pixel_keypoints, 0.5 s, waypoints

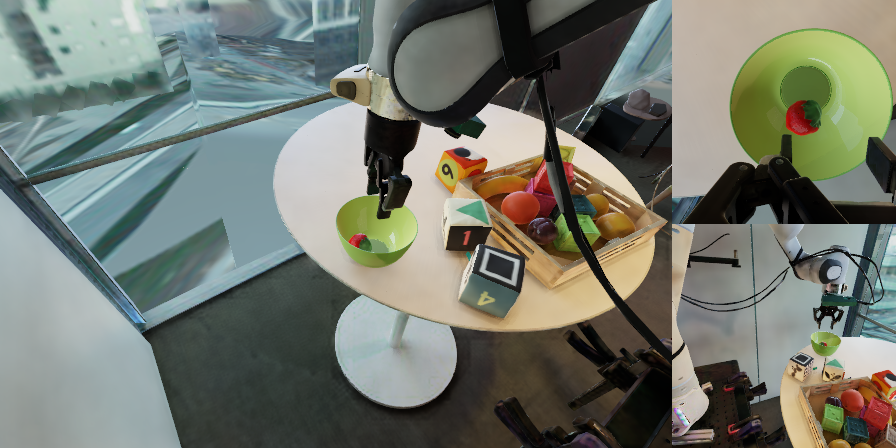R 71 -38 547, -4 70 72, 21 71 -67, 58. Camera 509, 1 -70 -71

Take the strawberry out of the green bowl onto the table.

R534394546521460539538506537
